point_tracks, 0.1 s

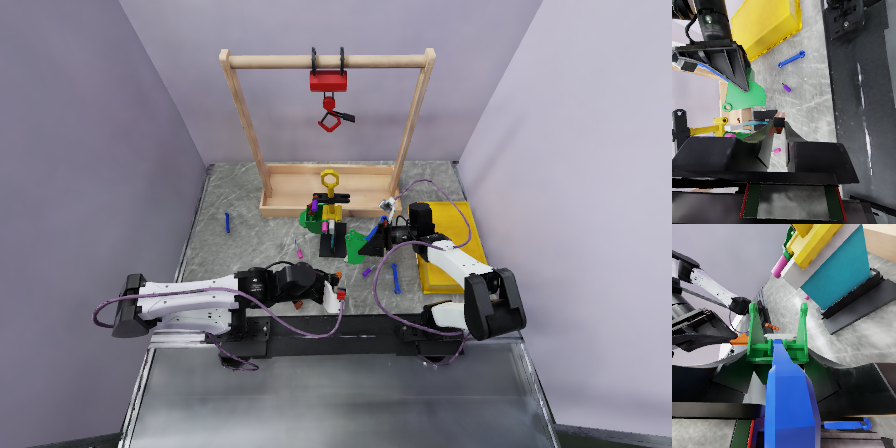R 89 73 890, -97 3 26, 25 -19 95, 70. L -6 161 799, 79 5 61, -10 99 5, 17. Camera 968, 0 -53 -85
0: (403.0, 246.6, 0.859)
1: (361.9, 250.9, 0.847)
2: (366.2, 243.4, 0.932)
10: (297.0, 283.7, 0.726)
11: (333.3, 286.6, 0.800)
12: (334.5, 274.0, 0.798)

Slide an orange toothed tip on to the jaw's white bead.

0: (403.0, 246.6, 0.859)
1: (362.9, 249.1, 0.866)
2: (365.3, 245.0, 0.913)
10: (296.7, 275.0, 0.720)
11: (335.3, 276.2, 0.787)
12: (336.7, 269.7, 0.782)
